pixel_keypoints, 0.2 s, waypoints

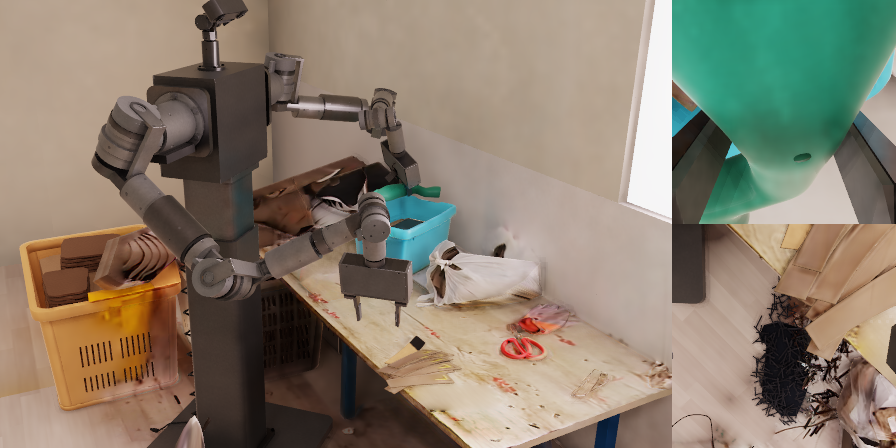R 95 210 1662, 8 82 56, 95 11 -29, 80. L 218 -112 2327, 20 65 73, -45 -61 66, 36. Camera 927, 0 -94 -34

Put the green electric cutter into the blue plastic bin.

R540577500521634500564644500 L563436511568473504571478514
